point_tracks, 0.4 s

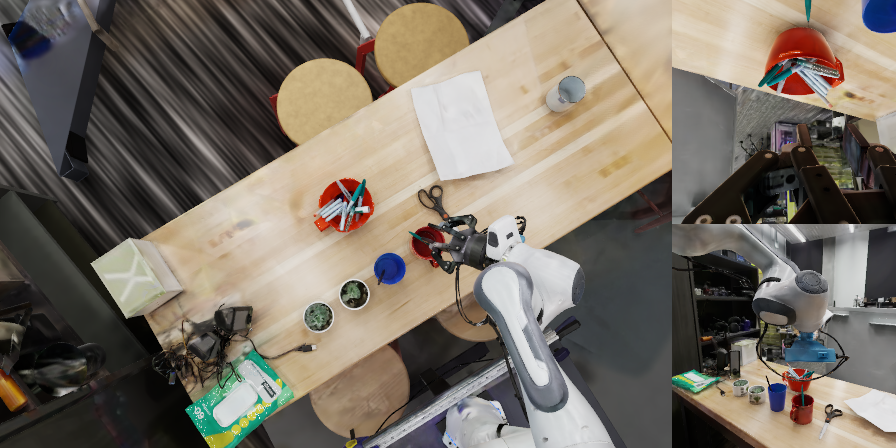R 213 22 1184, -65 -27 71, -46 88 -9, 31. Camera 1439, 0 -9 -100
0: (475.5, 249.8, 1.099)
1: (435.7, 223.7, 1.186)
2: (425.7, 243.8, 1.181)

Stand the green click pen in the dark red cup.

0: (474.6, 247.9, 1.098)
1: (434.8, 222.1, 1.185)
2: (424.9, 241.9, 1.181)
